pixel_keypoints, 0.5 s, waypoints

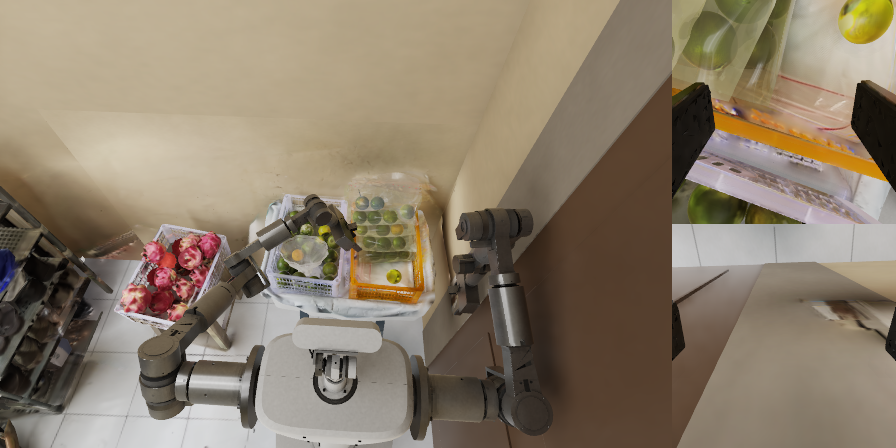R 456 288 1397, 0 54 84, 9 -84 54, 94. L 77 72 1460, 49 45 74, 29 72 -63, 63. Camera 1447, 1 -57 -82

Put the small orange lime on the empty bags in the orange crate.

R629595500 L468471523479506534481483520
